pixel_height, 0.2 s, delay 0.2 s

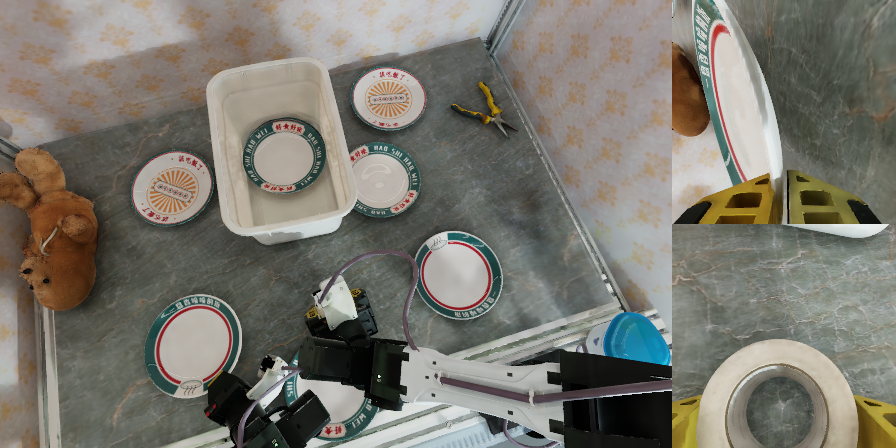R -3 715 62, -29 75 60, 90 0 43, 66. L -200 700 -68, -60 60 53, 42 80 -43, 5. Camera 753, 0 95 30, 100 0 0

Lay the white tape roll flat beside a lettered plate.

R335303032505502501459 L221380040498501500513
